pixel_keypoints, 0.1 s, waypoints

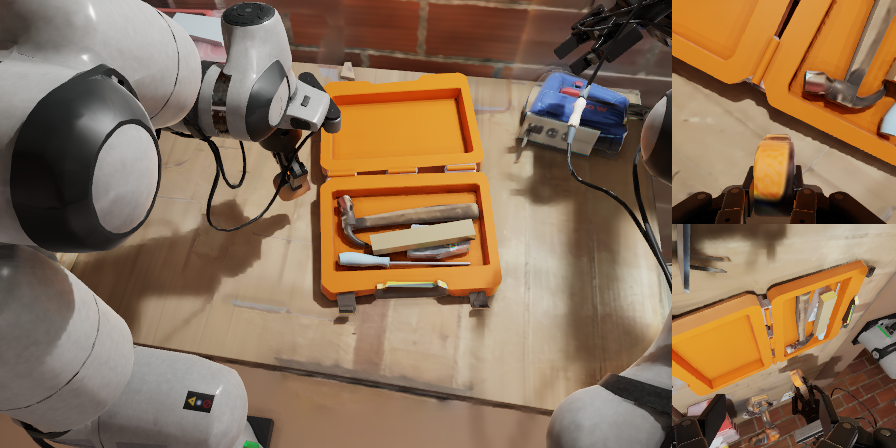R 387 -273 921, -72 57 40, -3 56 -83, 79. L -82 -84 995, 9 53 84, 46 72 -51, 32. Camera 915, -8 -52 -85

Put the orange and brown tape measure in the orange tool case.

R794183500718245502737275498 L490353482498428493495414477
